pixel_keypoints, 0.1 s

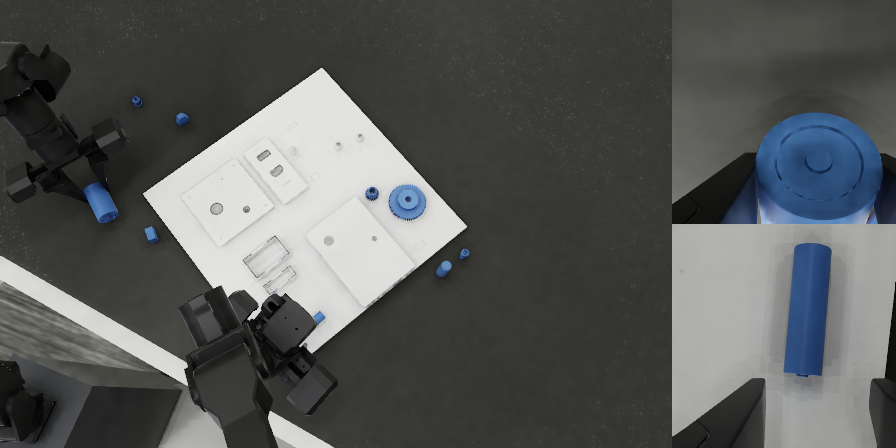R -63 170 830, 30 -4 95, 73 65 -21, 31. L -390 -52 912, 26 64 72, 86 -50 13, 30. Camera 897, -1 -29 -96

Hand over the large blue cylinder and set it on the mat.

R423702507447654505469687506 L215370504273443503249463504
